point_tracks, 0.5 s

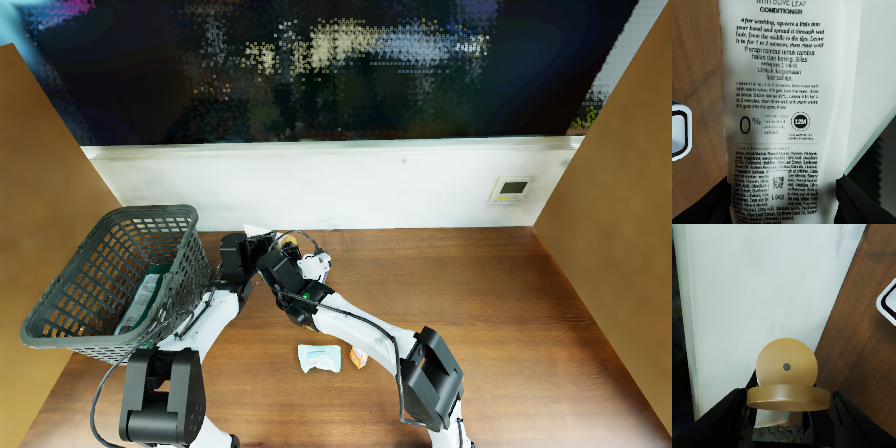R -119 78 777, -13 -43 89, 23 86 45, 45. L -176 50 851, 32 -42 85, -16 -91 -39, 50. Camera 894, -2 -69 -73
0: (290.7, 280.4, 0.670)
1: (287.5, 243.0, 0.763)
2: (294.8, 262.9, 0.792)
10: (252.5, 262.9, 0.749)
11: (272.9, 230.3, 0.837)
12: (278.6, 251.3, 0.864)

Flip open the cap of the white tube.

0: (284.4, 282.6, 0.678)
1: (287.1, 245.4, 0.771)
2: (292.5, 262.0, 0.796)
10: (253.1, 263.4, 0.751)
11: (274.5, 232.9, 0.842)
12: (279.0, 250.8, 0.864)
